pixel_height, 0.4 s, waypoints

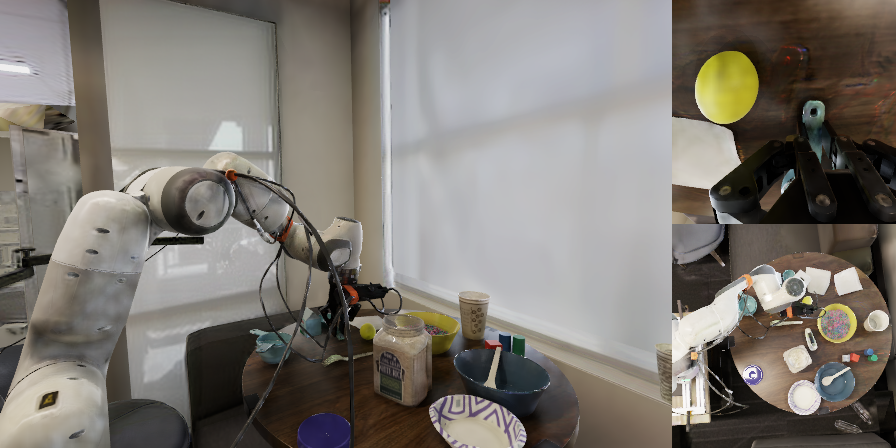R -1 388 951, -10 98 18, -89 0 -45, 21. Camera 409, 0 7 100, 100 2 0

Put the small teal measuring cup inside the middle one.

R347302117500501500479
